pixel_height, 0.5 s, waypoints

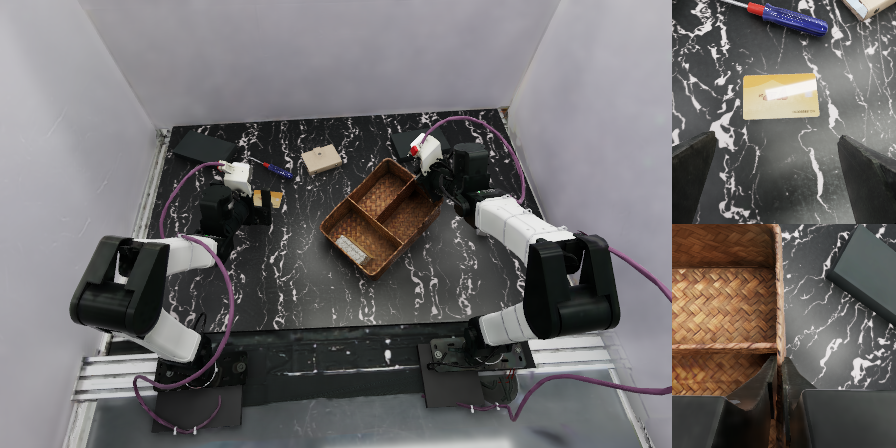R 201 722 560, -48 50 72, 69 -29 66, 5. L -224 782 539, 18 39 90, 98 -2 -19, 90. Camera 868, -1 86 52, 100 1 0

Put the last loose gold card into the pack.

R420180145500500500495 L255194072525494487501
